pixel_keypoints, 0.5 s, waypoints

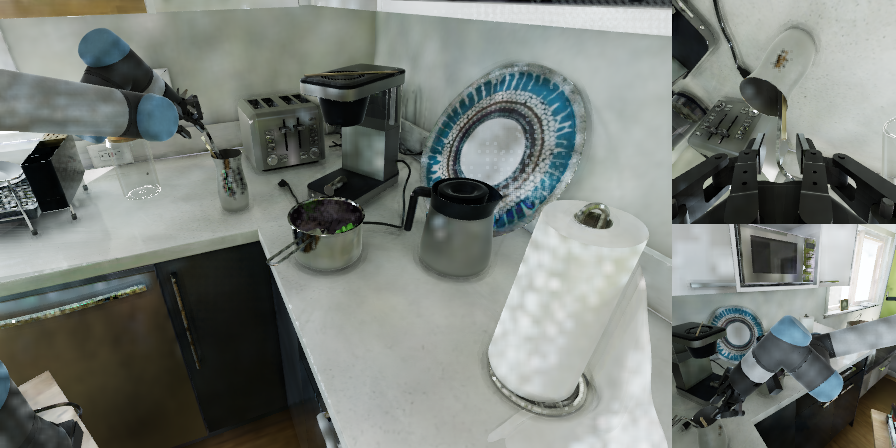R -355 -234 968, 23 28 93, -91 41 10, 30. Camera 540, -2 -85 -52

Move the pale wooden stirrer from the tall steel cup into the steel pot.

R332326525369362523355371522
